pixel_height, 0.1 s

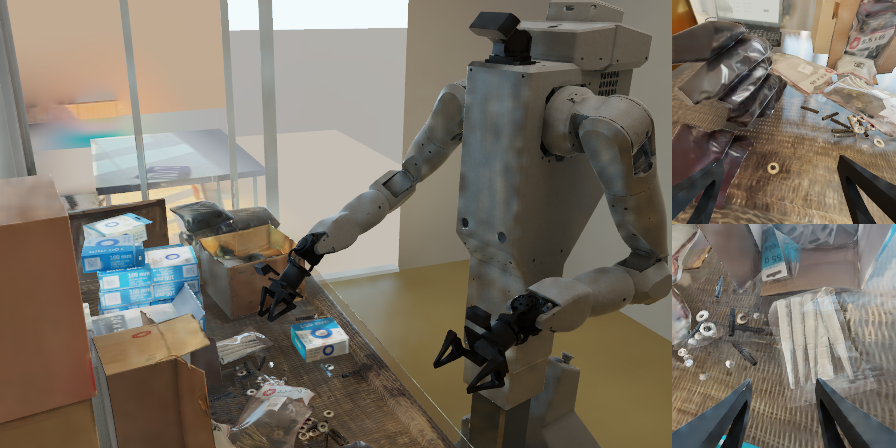R -182 778 1432, -54 65 -54, -54 22 81, 50. L 230 682 1014, -79 36 -50, -54 -3 84, 89. Base. Head -24 52. Camera 867, 0 34 94, 100 0 0

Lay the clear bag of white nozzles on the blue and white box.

R262319079515495503499 L455375186500500500499 B500500500
